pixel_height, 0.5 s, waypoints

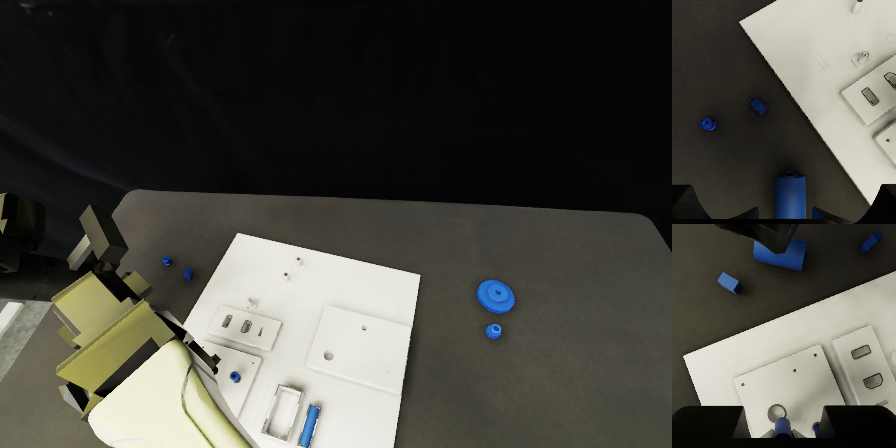R -203 498 117, -30 92 25, 62 -1 78, 14. L -361 510 239, 40 85 33, 64 0 -77, 46. Camera 569, -2 78 63, 100 3 0

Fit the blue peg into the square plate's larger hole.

R198392061500499499486 L125310059500500500499
